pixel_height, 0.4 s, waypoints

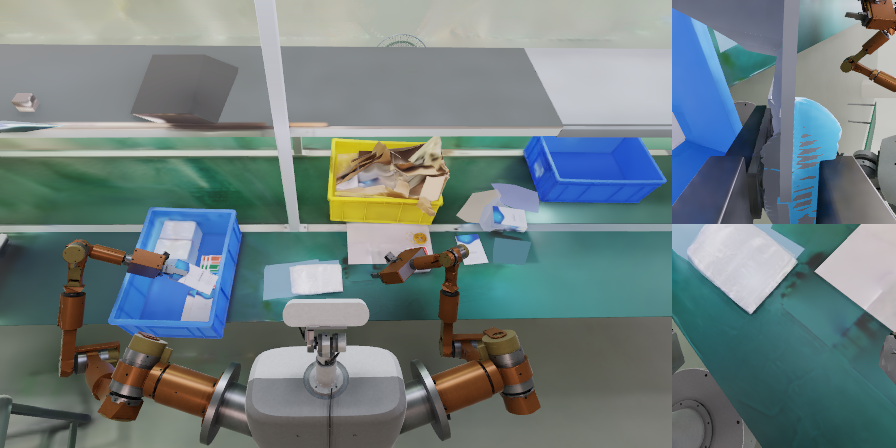R 188 1197 596, -57 78 27, 66 23 71, 84. L -466 1083 516, 86 52 -3, 50 -84 -19, 9. Camera 1380, 2 84 55, 100 -2 0

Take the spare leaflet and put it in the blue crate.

R404261137491536499501 L177280229484488512491
